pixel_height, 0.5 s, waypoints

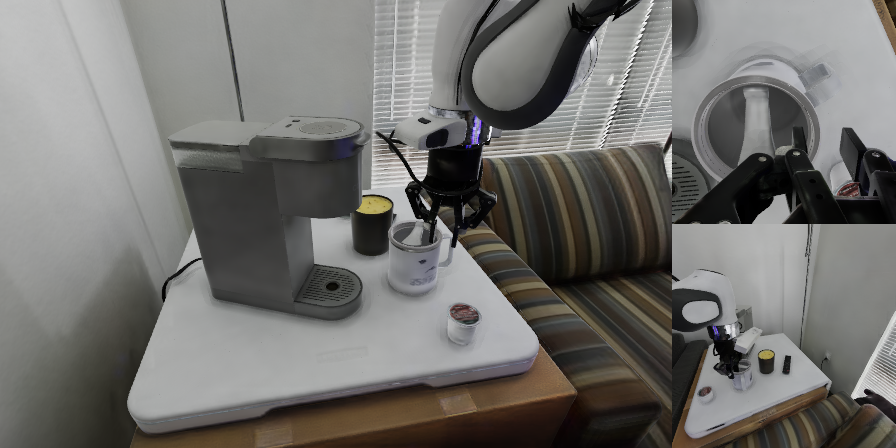R 168 324 495, 1 100 1, 91 0 -42, 32. Camera 434, -2 51 86, 100 4 0

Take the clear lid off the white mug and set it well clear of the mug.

R440238106499501501468
